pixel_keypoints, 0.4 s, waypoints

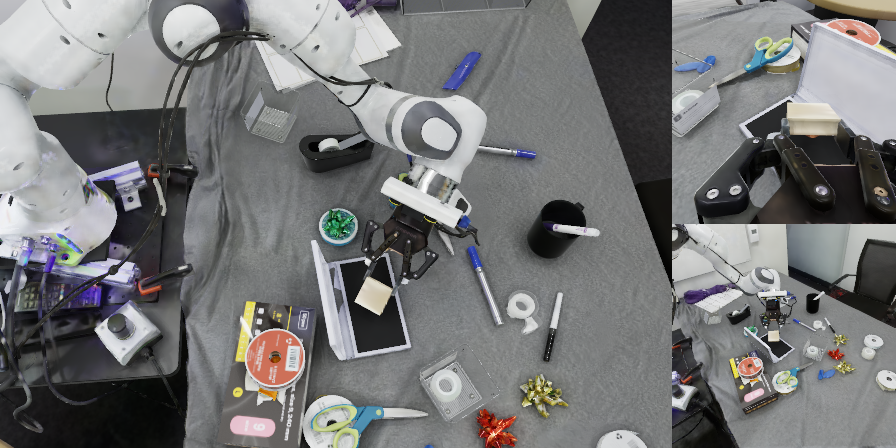R 80 105 1031, -44 89 9, -87 -45 22, 51. Camera 1046, 0 -45 -89

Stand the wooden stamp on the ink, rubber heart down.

R574502509551596514536585505
